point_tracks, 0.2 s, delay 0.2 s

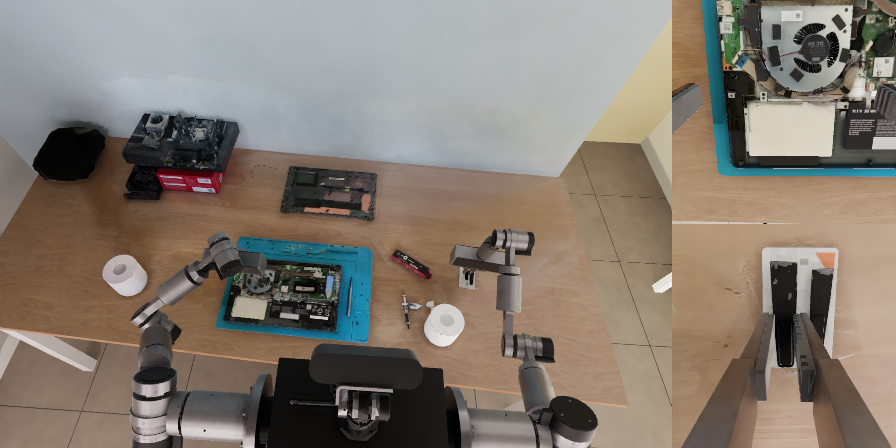R 445 162 1378, 3 40 92, 98 16 -11, 11. L -281 156 1261, 1 38 93, 99 9 -4, 92. Camera 1277, 0 -55 -83
0: (477.5, 260.6, 1.268)
1: (462.7, 271.1, 1.379)
2: (472.1, 272.7, 1.376)
10: (236.4, 263.2, 1.150)
11: (263.3, 276.2, 1.258)
12: (227.7, 272.7, 1.263)

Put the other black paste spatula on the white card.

0: (475.0, 262.6, 1.281)
1: (462.2, 273.1, 1.392)
2: (468.2, 274.2, 1.390)
10: (236.6, 264.7, 1.153)
11: (263.2, 277.9, 1.261)
12: (227.7, 274.4, 1.266)
